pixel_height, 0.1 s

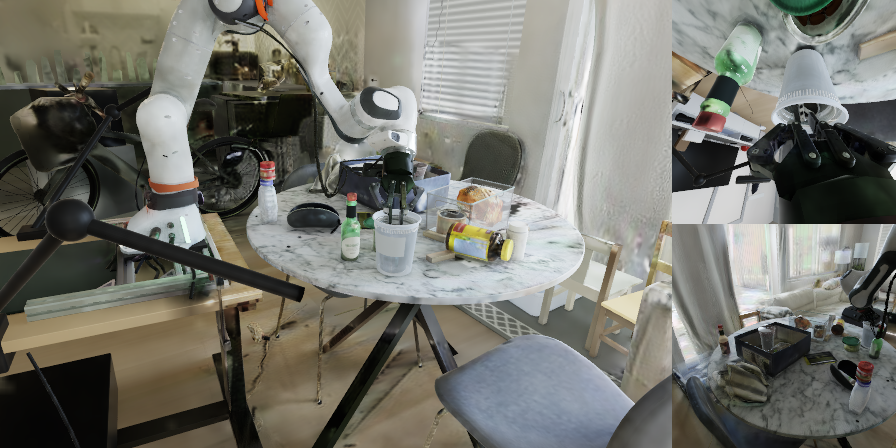R 143 366 976, -8 79 -61, 100 8 -2, 19. Camera 498, 0 36 93, 100 0 0

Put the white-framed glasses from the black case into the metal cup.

R396201177501500500502
